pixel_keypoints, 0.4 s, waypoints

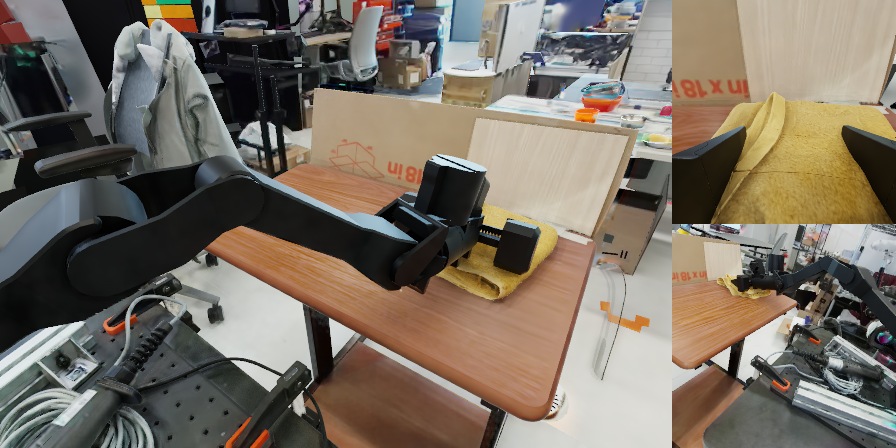R 212 -4 561, 60 -19 78, 79 29 -54, 86. Camera 341, -6 -84 -53

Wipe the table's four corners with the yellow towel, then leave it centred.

R591515535589478529654505534
